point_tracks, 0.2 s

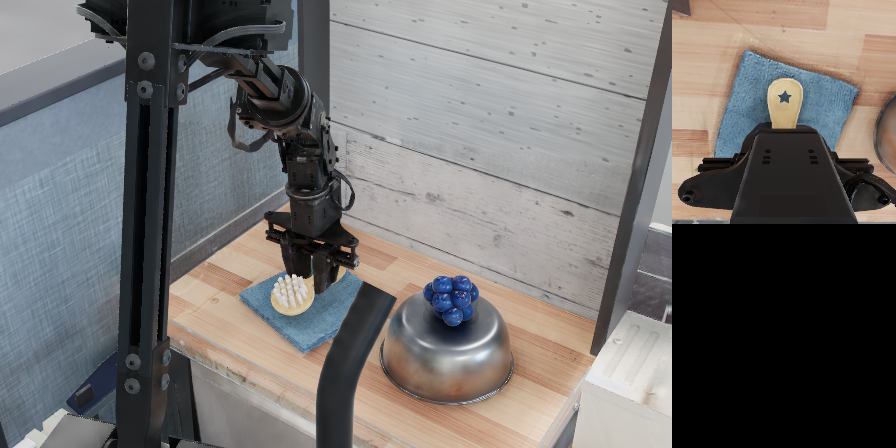R -23 47 807, 4 84 54, 85 26 -46, 19. Camera 522, 0 -83 -55
0: (304.1, 162.5, 0.742)
1: (294.6, 267.7, 0.816)
2: (328.6, 279.1, 0.798)

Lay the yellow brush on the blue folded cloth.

0: (300.4, 162.3, 0.746)
1: (307.2, 269.5, 0.815)
2: (324.3, 274.9, 0.805)
